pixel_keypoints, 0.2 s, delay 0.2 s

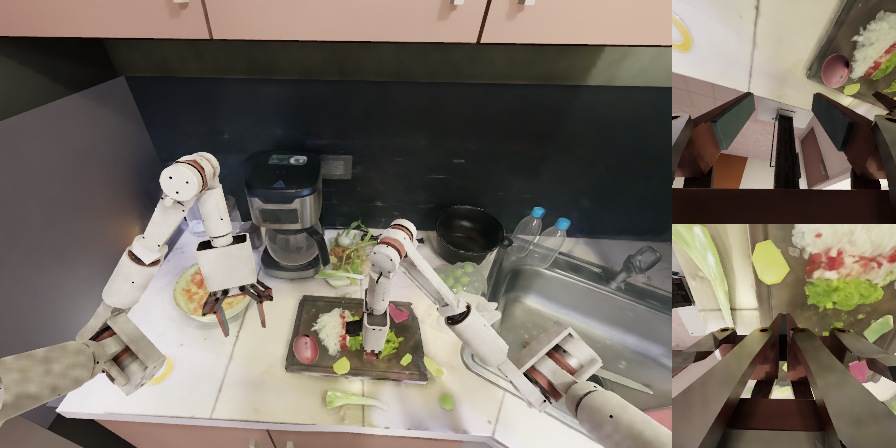R 74 297 652, 0 77 64, 8 -64 76, 0. L -179 202 568, 7 90 42, 96 -17 21, 63. Base. Camera 843, 0 -77 -64

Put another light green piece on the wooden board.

R545643464537712435540667495 L396577500432644501386661499 B500500500
